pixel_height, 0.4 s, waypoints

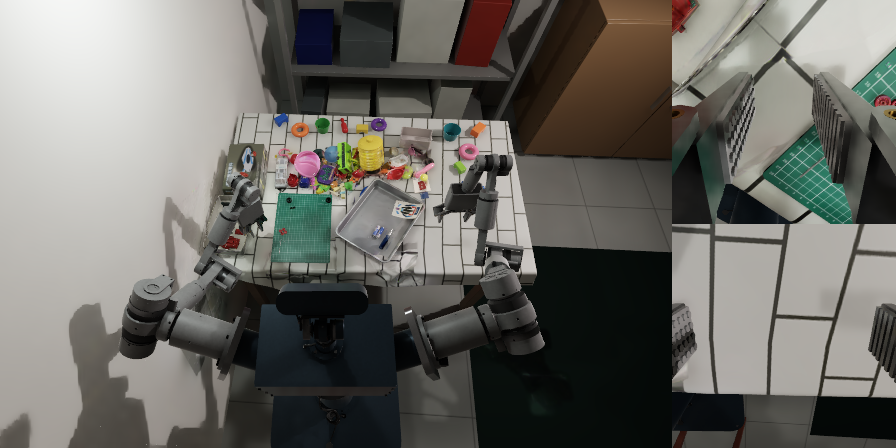R 379 1194 650, 0 100 -1, 100 0 2, 81. L -321 1247 643, -2 100 0, 77 1 64, 30. Camera 1321, -2 88 47, 100 2 0

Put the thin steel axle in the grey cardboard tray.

R452220127 L270239056499553499499
